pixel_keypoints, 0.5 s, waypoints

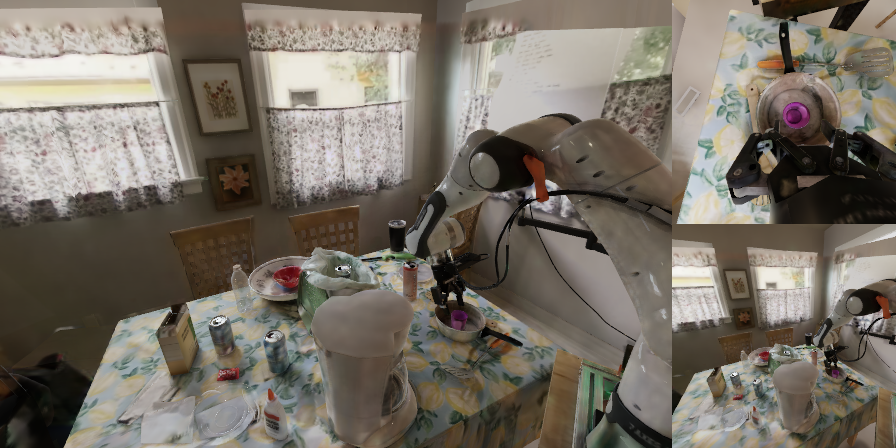R 407 293 984, 27 96 1, -83 24 -51, 75. Camera 722, -7 -93 -36

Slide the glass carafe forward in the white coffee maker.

R567537421588582426569599418
